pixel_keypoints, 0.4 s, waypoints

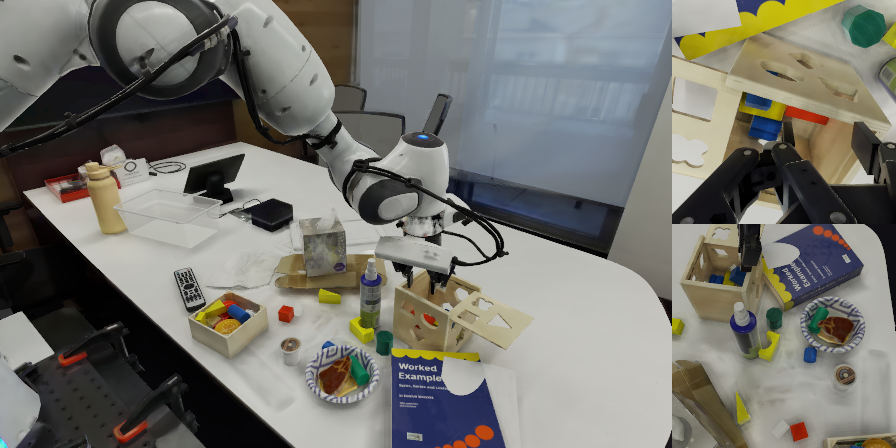R 185 133 849, 12 80 59, -88 -18 43, 47. Camera 669, -1 -90 -44

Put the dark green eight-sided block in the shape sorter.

R558566467572626492538622468
